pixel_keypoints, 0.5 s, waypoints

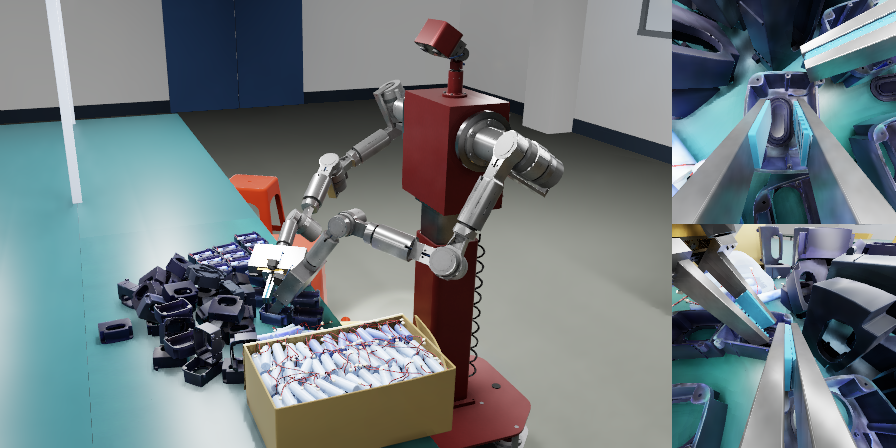R -176 186 1807, -18 69 -71, -98 -7 18, 0. L -151 216 1774, -53 70 48, 36 -32 88, 20. Camera 840, 0 -94 -34

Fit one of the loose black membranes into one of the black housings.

R443556501434608501427607501 L464579499443622497438630501
